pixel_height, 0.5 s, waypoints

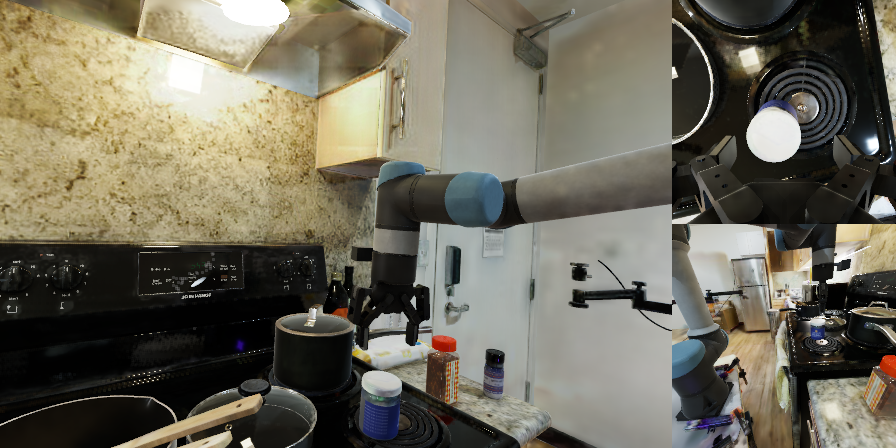R 97 191 582, -3 100 5, 93 1 37, 85. Camera 332, 0 -1 100, 100 -5 0

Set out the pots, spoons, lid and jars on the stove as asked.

R441311165497478497501
